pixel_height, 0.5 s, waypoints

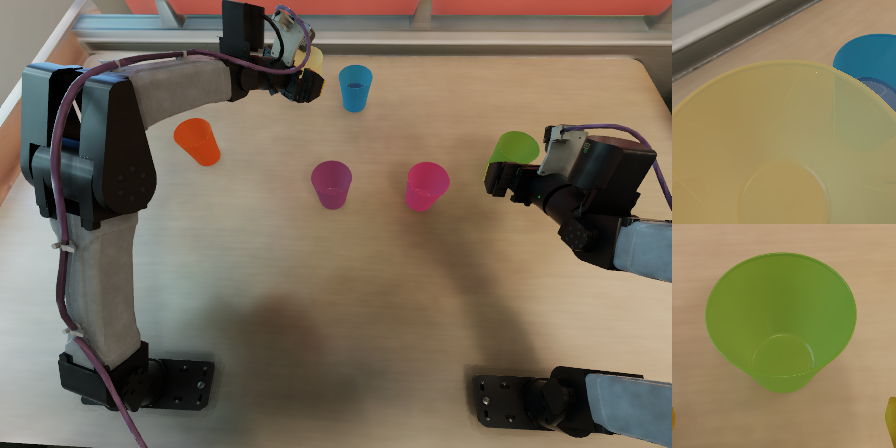R 343 467 317, 8 58 81, 99 1 -10, 92. L -77 447 564, 54 54 64, 76 2 -65, 68. Camera 549, -2 91 41, 100 2 0

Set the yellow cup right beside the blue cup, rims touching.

R524170086501500500501 L309082089495503501497
